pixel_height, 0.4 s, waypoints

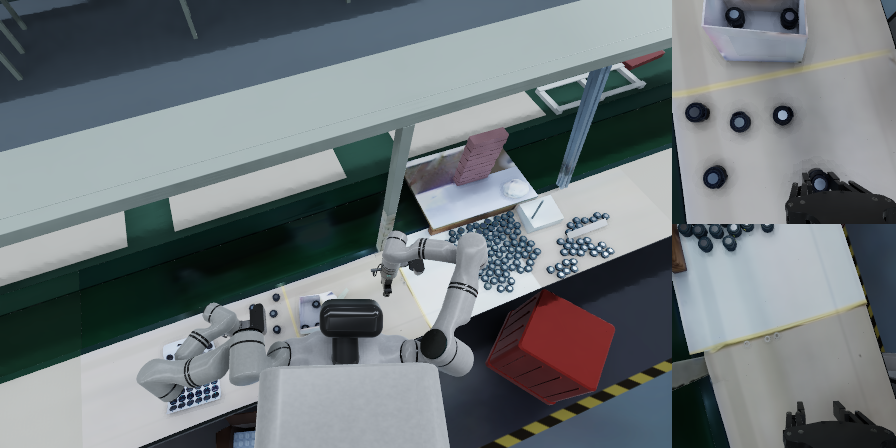R 144 1272 488, -1 100 0, 10 0 -100, 42. L -331 1368 319, 9 100 0, 16 -2 -99, 29. Camera 1409, -2 86 51, 100 2 0

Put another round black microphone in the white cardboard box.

R385287137500500500501 L278323081501501506496
